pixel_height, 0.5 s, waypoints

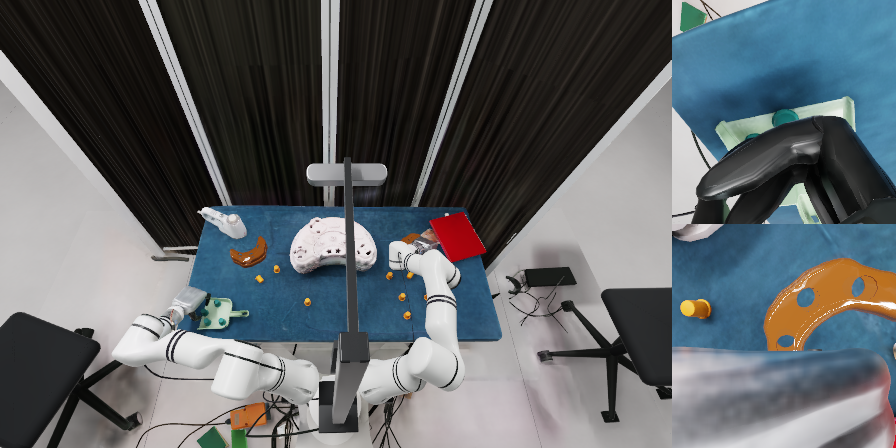R 349 1231 679, -22 98 0, 58 13 80, 62, tips -18 85 130, -30 135 144, -35 81 101, -52 80 94, -58 82 63. L -464 1242 459, 24 97 -8, 31 0 95, 41, tips 10 88 128, 24 122 147, 29 81 92, 42 77 76, 60 72 74. Camera 1278, 2 83 56, 100 -2 0

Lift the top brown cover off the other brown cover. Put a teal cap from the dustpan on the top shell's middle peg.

R416260033500499500481t502504495i500493499 L204312021500501500486t499503497i500495499
